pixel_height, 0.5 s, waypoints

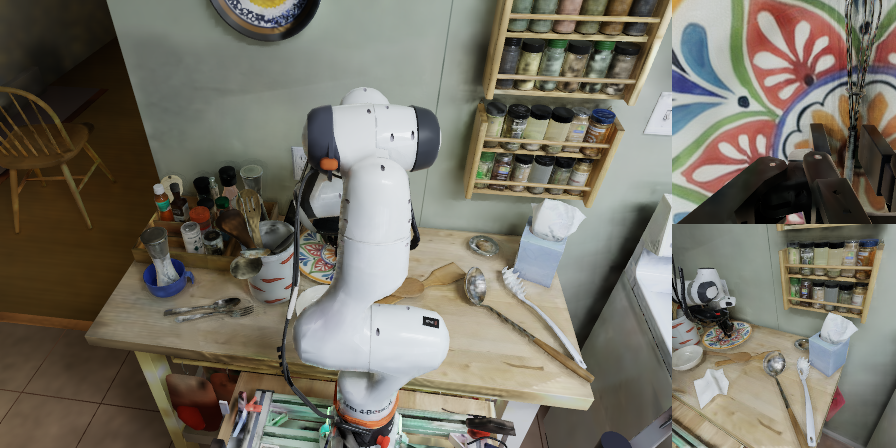R 16 959 1013, 0 100 -1, -97 0 26, 24. Camera 979, 0 64 77, 100 0 0

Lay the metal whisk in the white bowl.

R341251015501500500476
